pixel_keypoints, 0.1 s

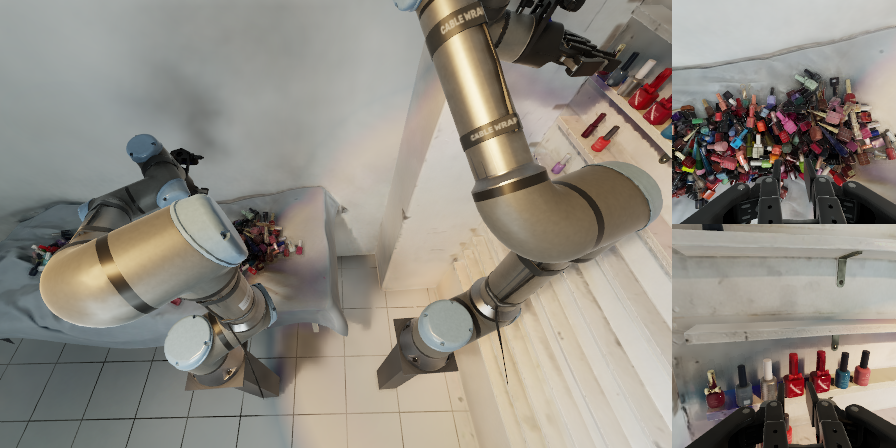R 508 -303 546, 97 23 2, -18 81 -56, 24. L -473 -74 1000, -1 36 93, 100 5 -1, 26. Camera 1145, 0 -57 -82

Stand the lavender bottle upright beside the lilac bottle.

R719207433779229435787243438 L359456615378483598366482599
